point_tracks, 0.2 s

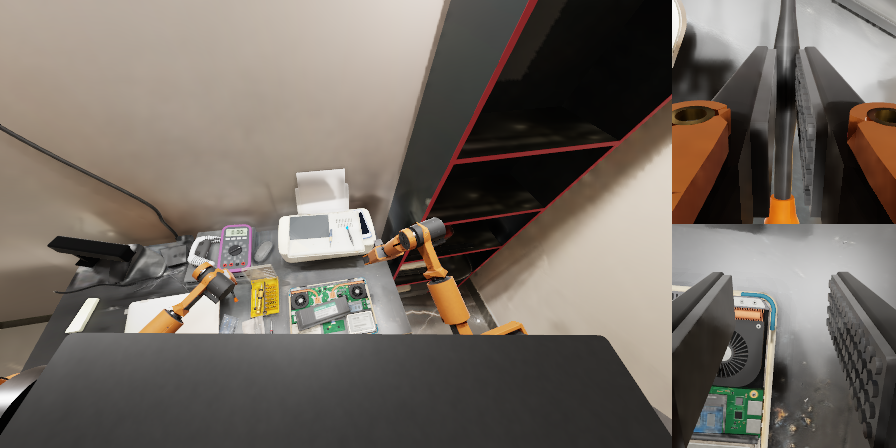R 138 135 850, -9 30 95, 97 -19 16, 34. L -420 252 903, -20 39 90, 80 -46 37, 7. Base. Camera 956, 1 -61 -79
0: (382.5, 254.6, 0.736)
1: (366.3, 261.8, 0.845)
2: (380.1, 258.7, 0.854)
10: (222.0, 283.1, 0.795)
11: (233.0, 285.9, 0.908)
12: (226.3, 289.8, 0.898)
base: (0.000, 0.000, 0.000)

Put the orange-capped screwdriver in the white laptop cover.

0: (382.5, 254.7, 0.736)
1: (366.0, 261.9, 0.845)
2: (380.4, 258.6, 0.854)
10: (221.8, 283.5, 0.792)
11: (231.9, 286.5, 0.905)
12: (227.0, 289.4, 0.897)
